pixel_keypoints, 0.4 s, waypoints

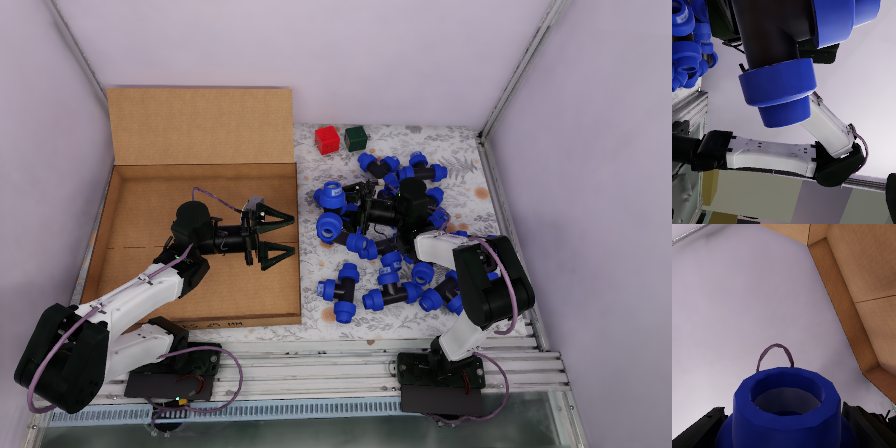R -6 -48 934, -97 -19 14, -7 80 59, 55. L -97 25 827, 99 -5 14, 7 -67 -74, 93. Camera 989, 7 -49 -87

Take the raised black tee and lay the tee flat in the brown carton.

R546490471495463452491492454 L396529502454501493456554493
